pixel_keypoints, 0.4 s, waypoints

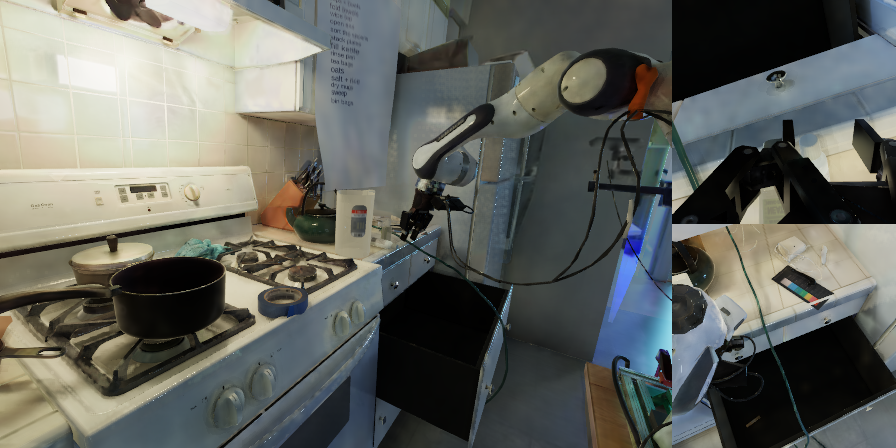R 244 46 1096, -29 89 36, -77 1 -64, 48. Camera 328, 5 -98 -21

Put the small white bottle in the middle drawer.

R573463535562507537554510537
